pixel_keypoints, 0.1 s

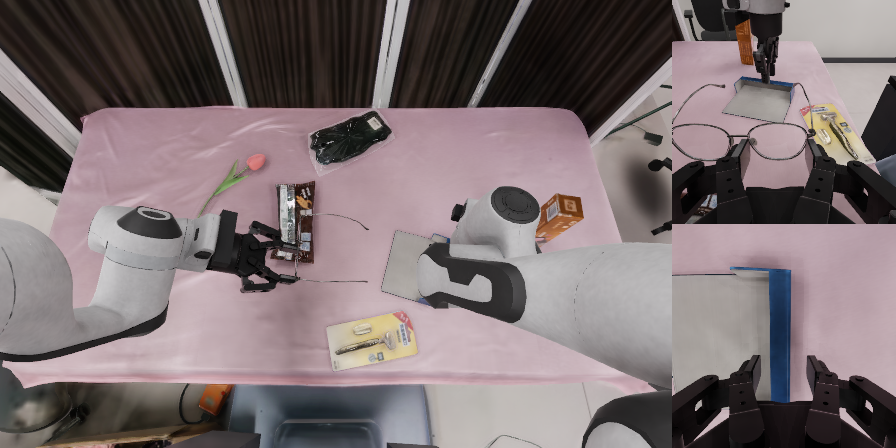R 252 103 846, -2 40 92, 96 27 -10, 42. L -89 78 740, 88 22 42, -3 91 -41, 50. Camera 866, 2 -40 -92

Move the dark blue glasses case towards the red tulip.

R626543522597563519623575519 L394542500454570511455548489
